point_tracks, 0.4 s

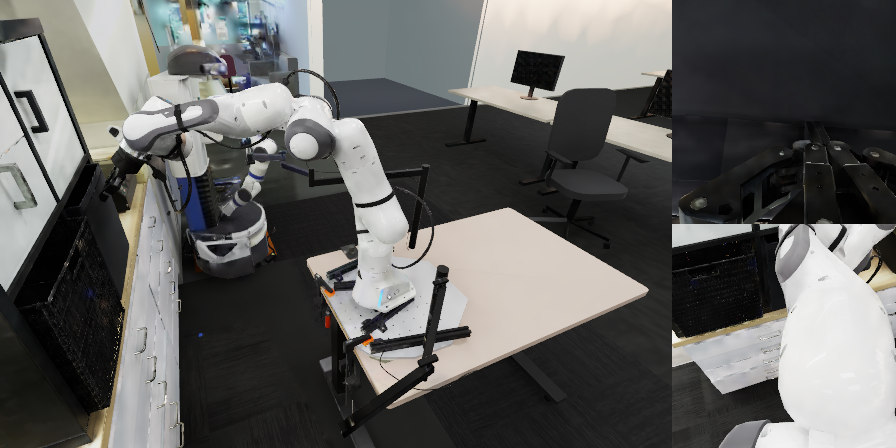R -682 -79 1022, -63 76 17, 41 51 -76, 0. Camera 791, 0 -85 -53
0: (125.1, 165.0, 1.002)
1: (103.8, 195.5, 1.030)
2: (103.1, 198.6, 1.015)

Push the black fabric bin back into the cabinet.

0: (107.3, 168.6, 0.996)
1: (87.1, 199.9, 1.024)
2: (86.0, 202.9, 1.008)
